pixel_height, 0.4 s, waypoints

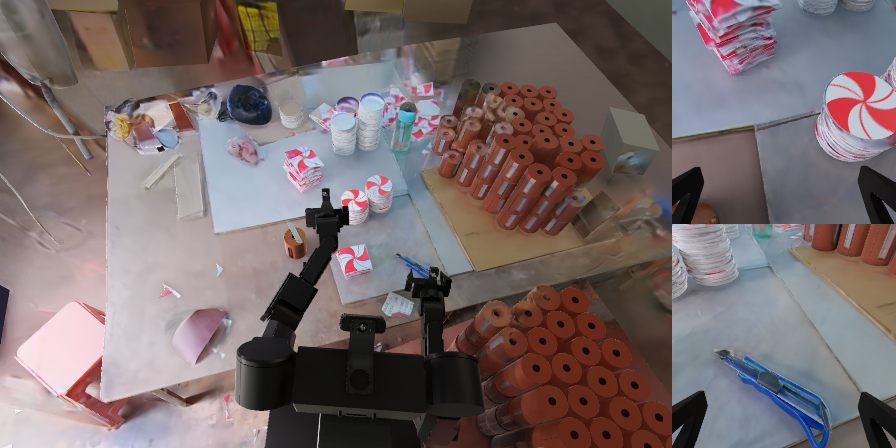R 328 1283 598, 8 37 92, 100 0 -8, 99. L -13 1209 799, -3 64 77, 100 -3 6, 99. Camera 1384, 1 85 53, 100 -2 0

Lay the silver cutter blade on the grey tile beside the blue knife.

L300228153482461499501
